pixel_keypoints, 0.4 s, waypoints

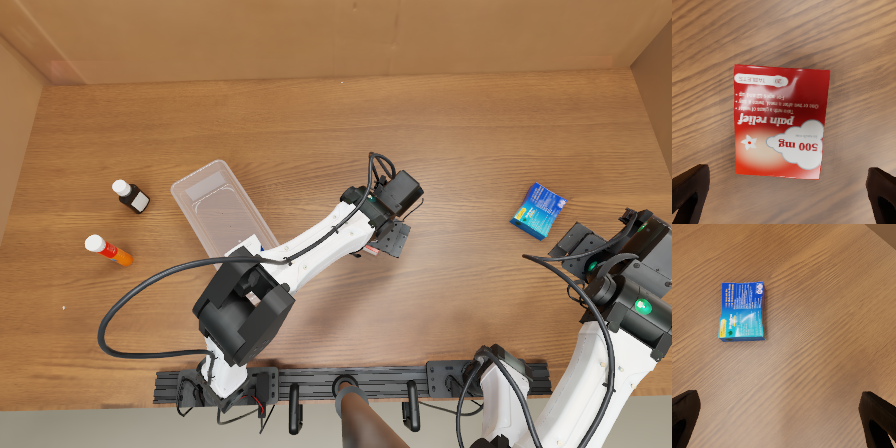R 437 50 687, 39 -21 90, 79 58 -21, 94. L 79 18 870, 9 12 99, 91 39 -13, 92. Camera 900, -1 -34 -94

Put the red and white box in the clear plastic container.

R771580501726514501790576499 L531507549556533542509500543
